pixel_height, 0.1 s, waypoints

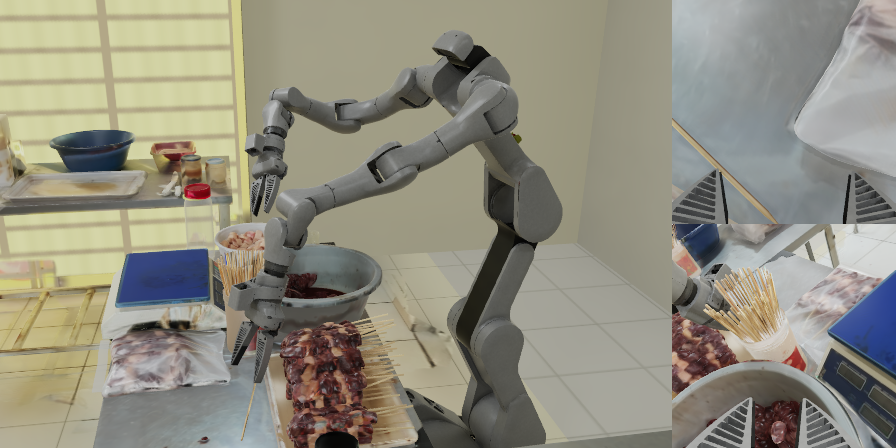R -207 619 1814, -9 63 -77, -84 37 40, 32. L -210 880 1415, -28 93 -22, -63 0 78, 88. Camera 905, 0 34 94, 100 0 0

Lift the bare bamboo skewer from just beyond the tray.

R261209286500500500500 L247369024500500500501
